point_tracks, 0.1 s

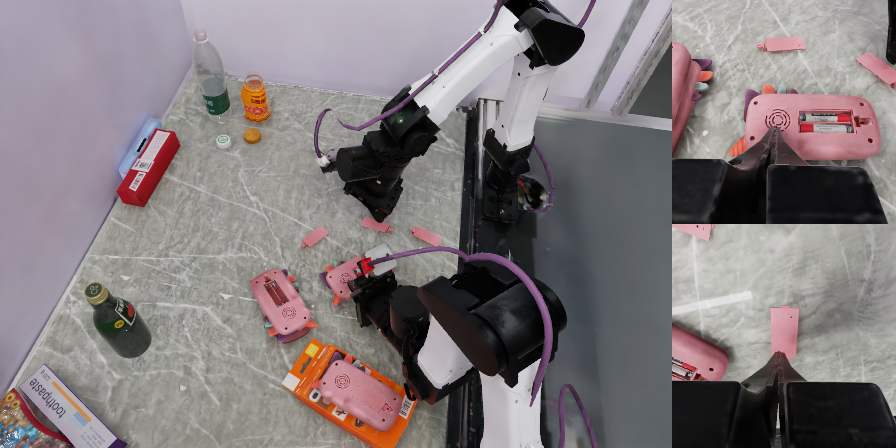R 81 -16 1014, -27 47 84, 39 -75 54, 0. L 29 108 924, -52 -55 66, 85 -43 31, 0. Camera 850, 1 -59 -81
0: (399.7, 183.5, 0.913)
1: (375.3, 219.8, 1.008)
2: (378.7, 212.3, 1.019)
10: (391.5, 329.4, 0.845)
11: (356.6, 281.5, 0.927)
12: (347.3, 286.7, 0.921)

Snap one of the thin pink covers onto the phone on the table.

0: (399.2, 181.4, 0.914)
1: (373.7, 217.0, 1.010)
2: (377.3, 209.7, 1.020)
10: (391.5, 329.9, 0.846)
11: (357.0, 283.0, 0.930)
12: (347.7, 288.1, 0.923)
